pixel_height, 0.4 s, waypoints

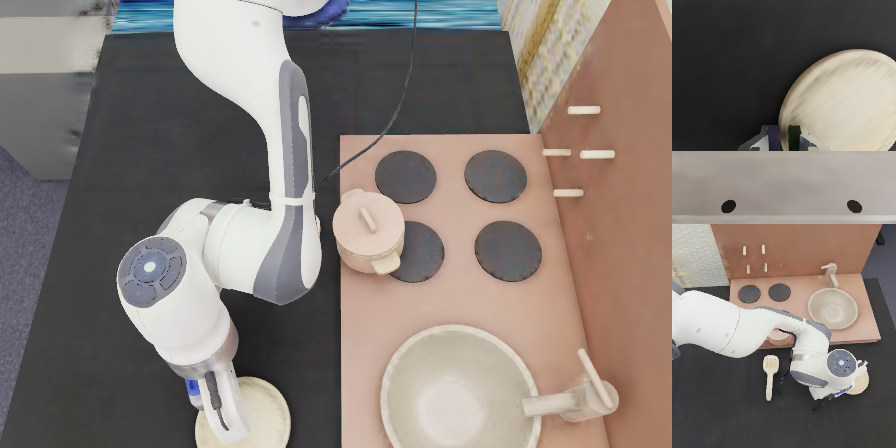R -162 728 123, 7 98 -20, 37 -22 -90, 7. Camera 749, -1 89 45, 100 1 0

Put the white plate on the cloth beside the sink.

R226381025500501500493
